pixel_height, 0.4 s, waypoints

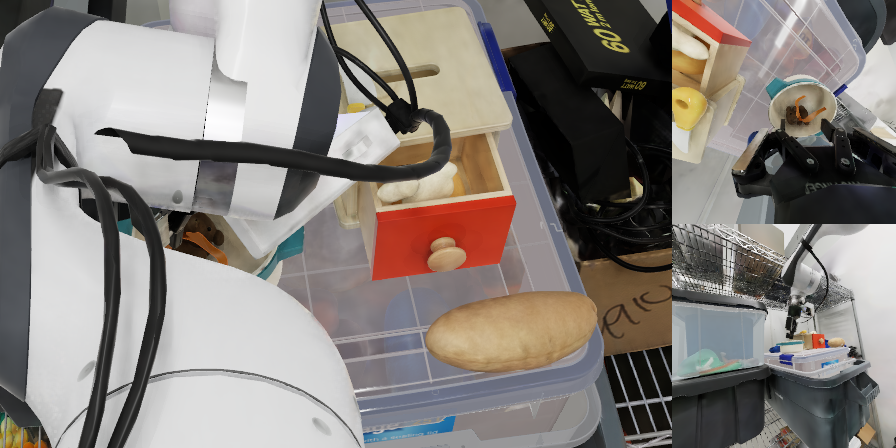R -113 670 531, -22 96 19, -68 -1 -73, 65. Camera 1006, 0 79 61, 100 0 0

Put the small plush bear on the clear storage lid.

R198207332501501499501
